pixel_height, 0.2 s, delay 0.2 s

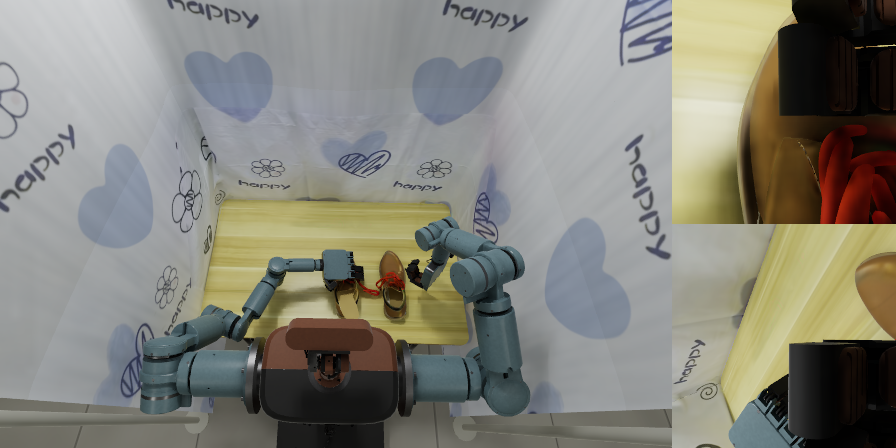R 282 1147 508, -63 25 74, 24 -84 49, 143, tips -78 -43 124, -125 -203 92, -99 -215 89, -14 -81 61, 6 -92 53. L 33 1313 479, -18 98 11, 89 11 45, 87, tips -70 61 114, -93 162 114, -68 173 112, -12 82 61, 8 92 53. Camera 1360, 0 88 48, 100 -1 0

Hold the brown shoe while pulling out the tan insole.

R415254212500500500501t500500500i500500500m500500500r500500500l500500500 L345279047498504499463t500500500l500500500
